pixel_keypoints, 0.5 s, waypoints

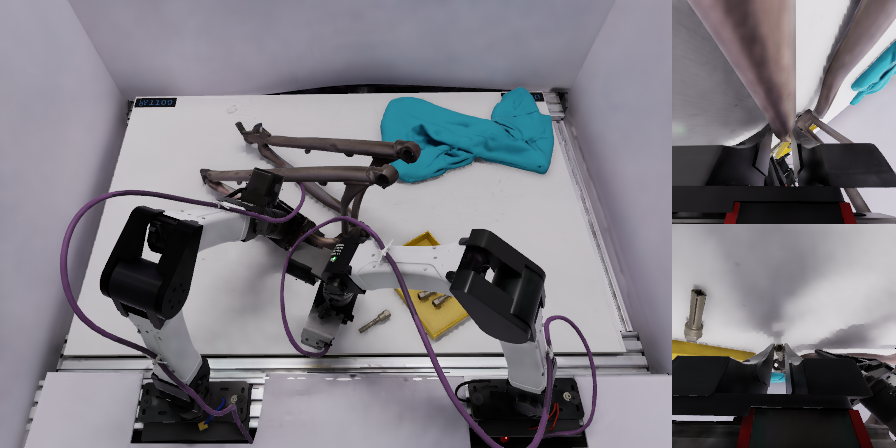R 11 124 997, -5 34 94, -95 -31 7, 17. L -49 31 1057, 45 12 88, 50 -85 -14, 28. Camera 953, -2 -51 -86

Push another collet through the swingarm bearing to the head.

R506562499506584501497579499 L447510500479512502474524499
